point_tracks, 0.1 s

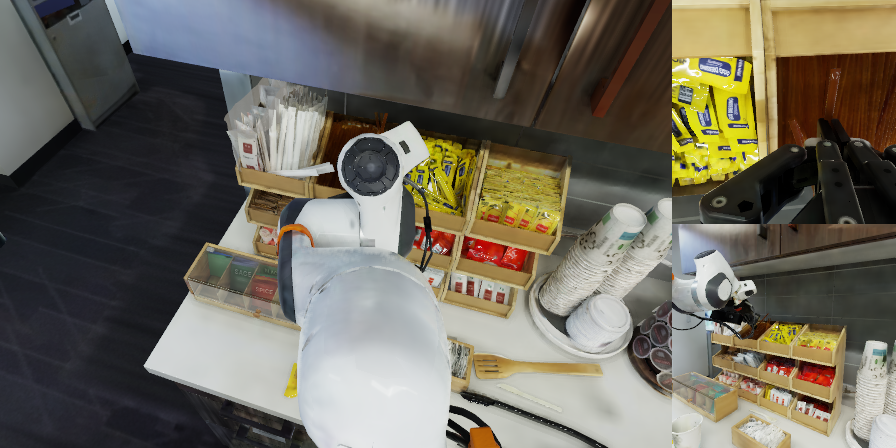R 70 -108 844, 9 -12 99, -97 -25 6, 5. Camera 947, 1 -64 -77
0: (371.2, 168.2, 0.725)
1: (377.8, 170.4, 0.843)
2: (365.6, 167.3, 0.845)

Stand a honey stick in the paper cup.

0: (371.1, 166.9, 0.726)
1: (376.5, 168.7, 0.844)
2: (366.6, 166.2, 0.845)
